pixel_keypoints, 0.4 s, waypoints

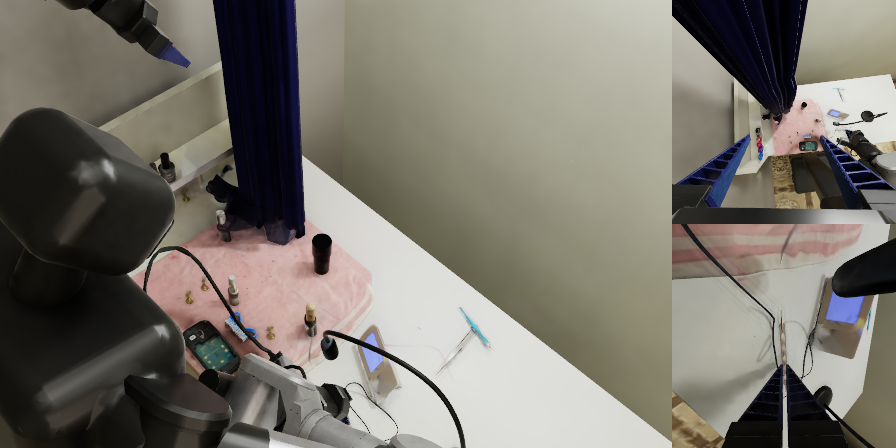R 12 325 1275, 40 28 87, 74 -66 -13, 7. L -235 -253 1080, 47 25 84, 59 63 -51, 103. Camera 1208, 0 -64 -77

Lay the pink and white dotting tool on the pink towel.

R484760460496794461508790462
